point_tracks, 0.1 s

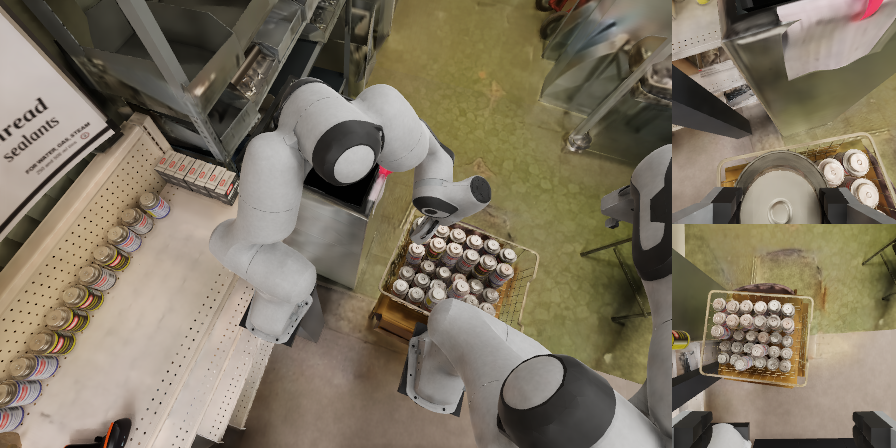R 608 13 648, 0 40 92, 93 34 -15, 78. L 282 -6 1025, -22 27 94, 62 -71 35, 43. Camera 1029, 0 -40 -92
0: (698.1, 203.1, 0.539)
1: (611.2, 222.5, 0.656)
2: (663.0, 238.9, 0.641)
10: (444.6, 210.6, 0.913)
11: (429.3, 215.4, 1.036)
12: (419.1, 229.2, 1.014)

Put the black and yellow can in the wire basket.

0: (698.0, 203.1, 0.539)
1: (611.2, 222.5, 0.656)
2: (663.0, 238.9, 0.641)
10: (448.2, 219.9, 0.934)
11: (431.7, 225.2, 1.055)
12: (423.9, 235.7, 1.037)
